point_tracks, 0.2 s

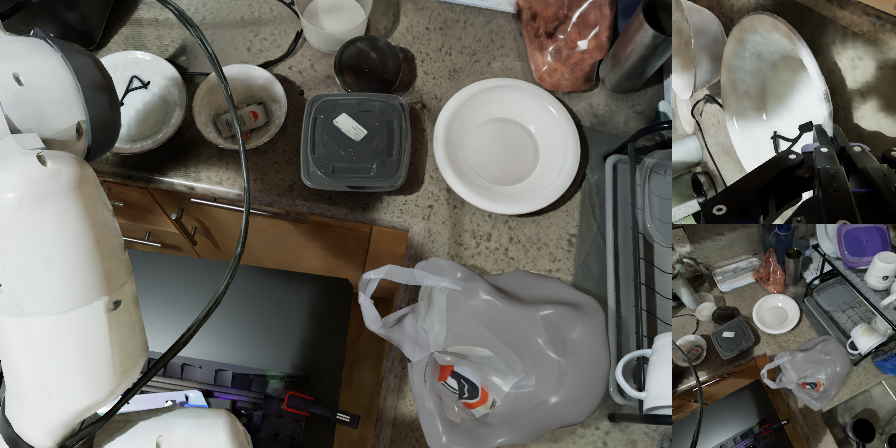R -407 -178 1085, 75 4 66, -63 35 69, 7. Camera 1036, 0 -28 -96
0: (-6.5, 97.5, 1.005)
1: (79.1, 106.0, 1.076)
2: (72.8, 113.9, 1.094)

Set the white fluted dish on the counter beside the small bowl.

0: (-7.4, 94.1, 1.011)
1: (76.6, 104.6, 1.086)
2: (71.6, 110.5, 1.099)
